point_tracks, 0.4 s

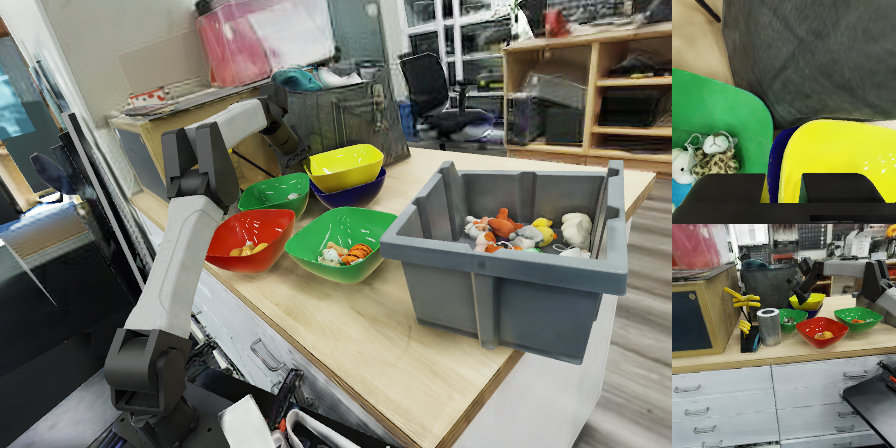R -72 -136 965, 27 25 93, 83 -55 -9, 1. Camera 437, -22 -86 -46
0: (291.3, 152.5, 0.853)
1: (305.5, 174.4, 0.966)
2: (312.1, 169.9, 0.964)

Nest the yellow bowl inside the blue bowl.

0: (293.4, 157.2, 0.866)
1: (303.5, 181.3, 0.980)
2: (318.9, 170.6, 0.974)
